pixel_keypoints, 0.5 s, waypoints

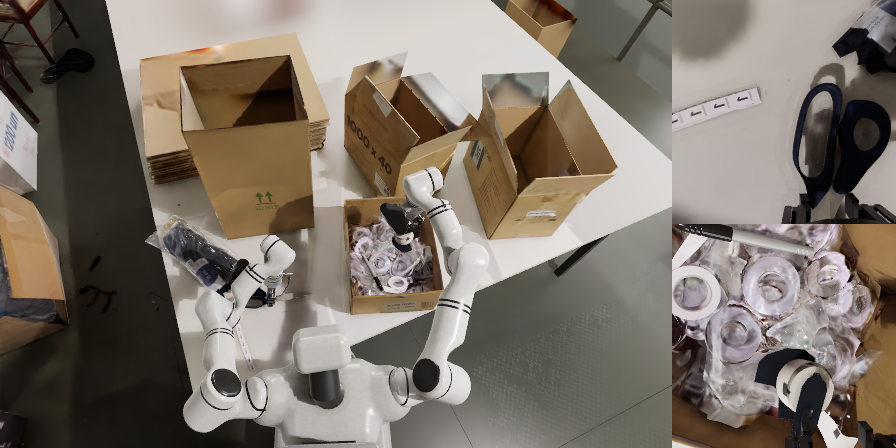R 230 -14 1274, 6 27 96, -54 -80 25, 44. L -218 243 1324, -18 53 83, -10 -85 52, 37. Camera 1297, 0 -52 -85

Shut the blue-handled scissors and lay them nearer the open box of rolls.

R577476500579507499565479501 L459590509456603506455617515
